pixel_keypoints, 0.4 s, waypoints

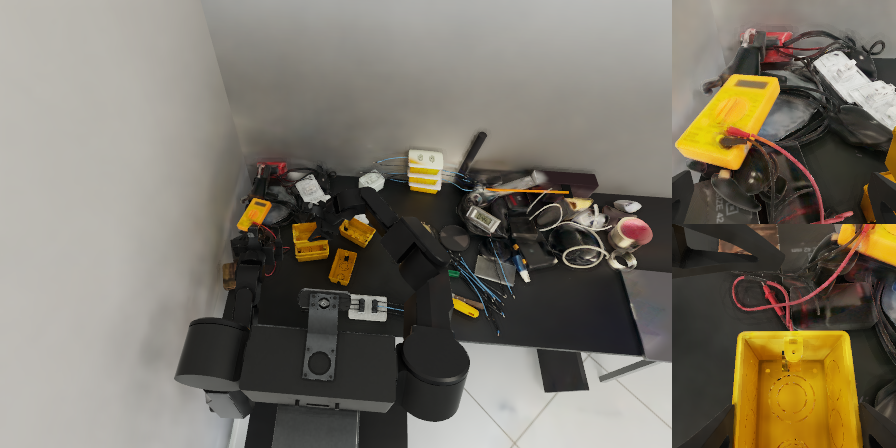R -82 19 1271, -69 47 55, -15 -84 52, 66. L -229 40 1249, 6 -60 80, 100 5 -3, 99. Camera 1221, 1 -53 -85

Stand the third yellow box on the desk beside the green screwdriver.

R522508470492531492500503485
